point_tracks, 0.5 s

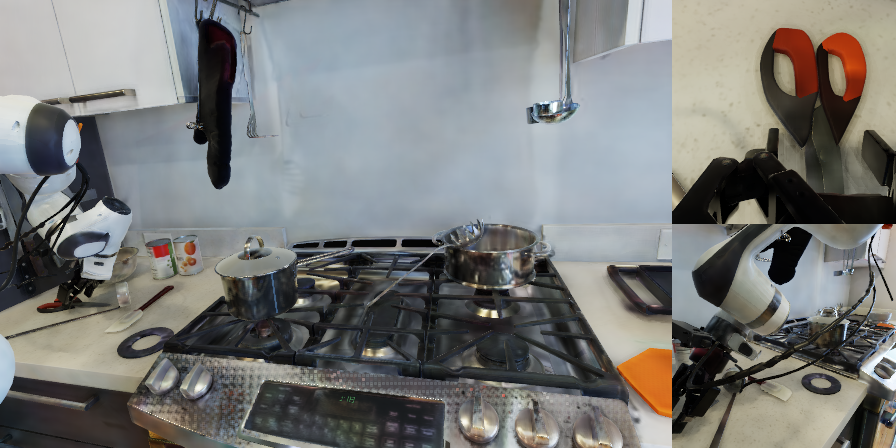R -711 208 1089, -54 74 40, 27 -29 92, 64. Camera 438, -10 -96 -26
0: (90.2, 269.4, 1.042)
1: (63.5, 307.1, 1.051)
2: (90.1, 292.8, 1.128)

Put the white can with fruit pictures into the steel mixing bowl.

0: (79.3, 241.8, 1.038)
1: (65.2, 288.7, 1.046)
2: (92.9, 266.5, 1.141)
